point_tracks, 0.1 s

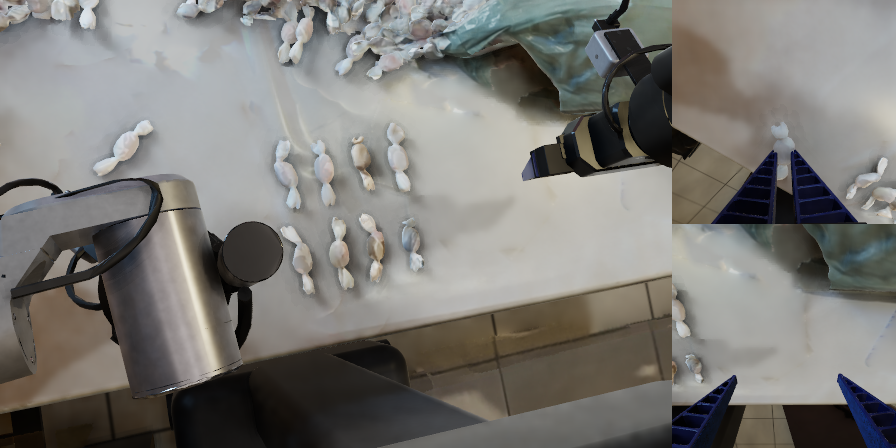R 258 -63 707, -23 10 97, 96 -16 25, 103. L -160 72 650, -24 11 96, 61 -76 23, 15. Camera 718, 24 -10 -97
0: (645.2, 143.4, 0.591)
1: (519.9, 174.9, 0.692)
2: (616.1, 160.0, 0.722)
10: (178.5, 295.1, 0.534)
11: (189.5, 281.6, 0.654)
12: (166.7, 308.6, 0.646)

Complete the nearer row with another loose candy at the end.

0: (645.2, 143.6, 0.591)
1: (519.9, 175.0, 0.692)
2: (616.3, 160.0, 0.722)
10: (209.6, 286.4, 0.534)
11: (211.7, 279.6, 0.653)
12: (197.3, 293.7, 0.648)
